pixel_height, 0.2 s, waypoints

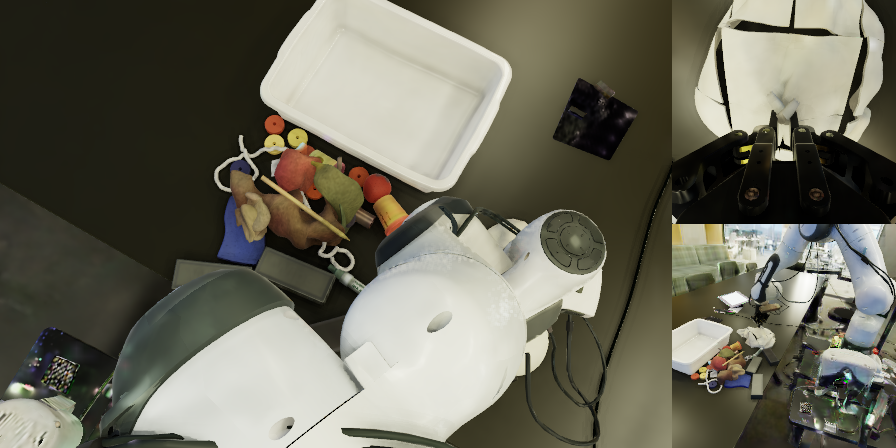R 239 943 163, 1 100 1, -48 0 88, 13. Camera 1029, 0 96 29, 100 0 0

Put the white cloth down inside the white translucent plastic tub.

R501293151500500501487
